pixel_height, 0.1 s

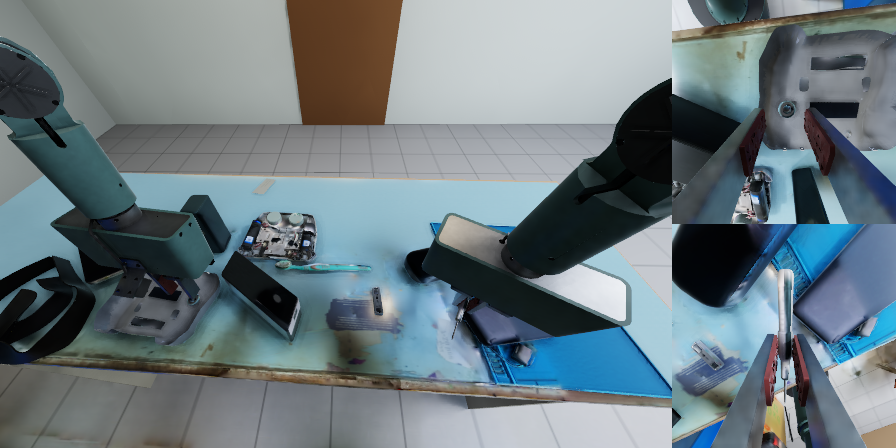R 183 328 129, 8 99 11, 83 0 -56, 10. L -250 333 157, -1 99 -13, -99 1 16, 29. Base. Camera 403, -1 76 65, 100 2 0

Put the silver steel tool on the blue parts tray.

R486286095500489500490 L184280093501511499498 B500500501
